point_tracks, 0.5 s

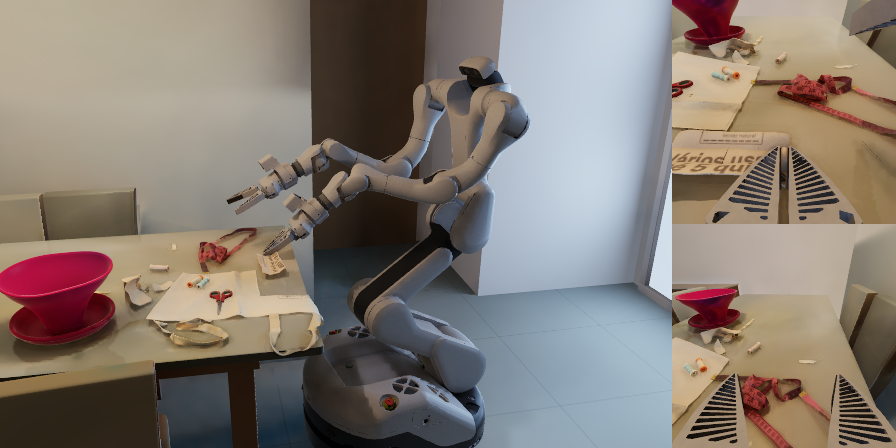R -350 -62 2110, -84 51 -18, -36 -29 88, 119. L -226 94 2047, -75 66 3, -26 -33 91, 8. Base. Camera 813, 0 -94 -34
0: (264.1, 188.4, 2.131)
1: (238.4, 211.5, 2.048)
2: (229.6, 200.6, 2.171)
10: (295.0, 228.4, 2.044)
11: (267.2, 250.6, 2.060)
12: (268.6, 253.8, 2.034)
base: (0.000, 0.000, 0.000)

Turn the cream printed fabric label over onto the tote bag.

0: (264.1, 188.4, 2.131)
1: (238.4, 211.6, 2.048)
2: (229.6, 200.6, 2.171)
10: (296.1, 215.7, 2.021)
11: (268.5, 238.9, 2.035)
12: (269.5, 241.1, 2.017)
